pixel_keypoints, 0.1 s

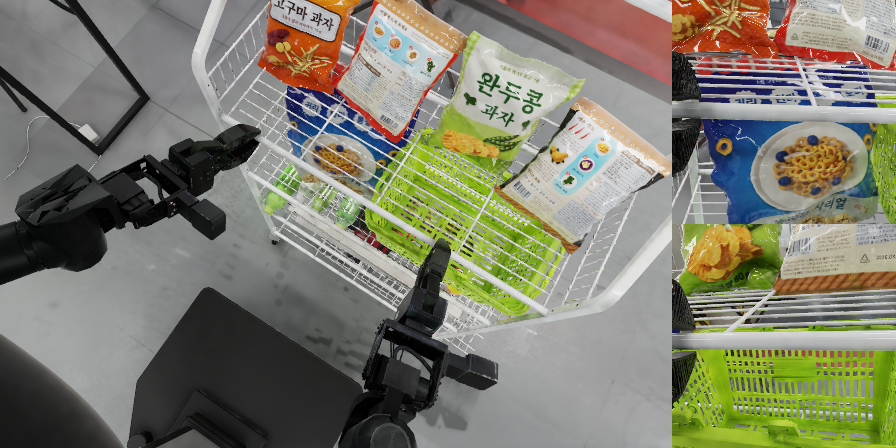R 176 40 748, 35 -69 63, -22 59 78, 16. L -151 -161 807, 64 -51 58, -22 60 77, 13. Camera 749, 0 -28 -96

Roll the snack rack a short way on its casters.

R571618502589529511585538495 L353413502406376496406364509
